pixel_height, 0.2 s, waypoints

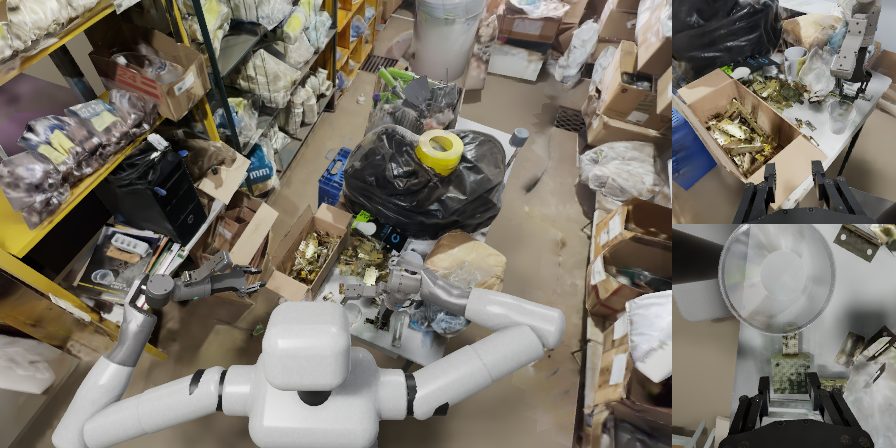R 158 1148 394, -14 99 -6, 15 8 99, 36. L -197 954 446, 85 40 34, 37 0 -93, 34. Camera 1199, 1 84 55, 100 -2 0

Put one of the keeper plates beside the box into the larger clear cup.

R378315050501494505480 L260278245500500500501
